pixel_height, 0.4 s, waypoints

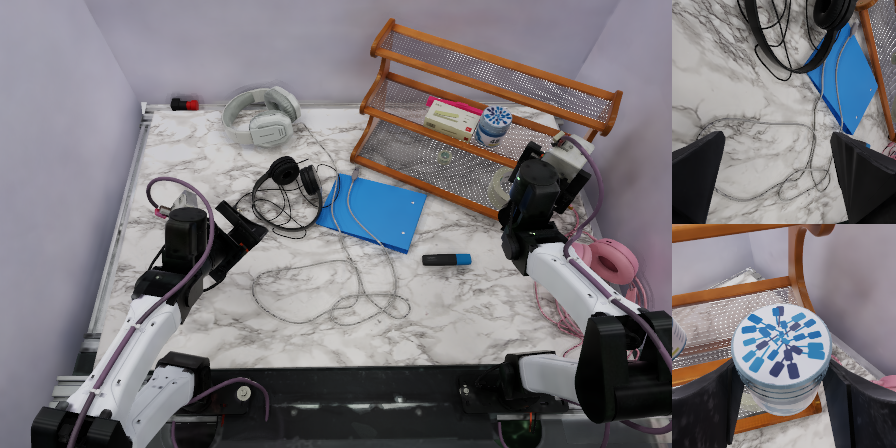R 420 732 536, 64 11 76, 76 -1 -65, 60. L -180 822 429, 23 60 77, 68 -66 31, 89. Camera 961, 0 87 50, 100 0 0

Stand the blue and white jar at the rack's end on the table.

R539209180496511502484 L246242139
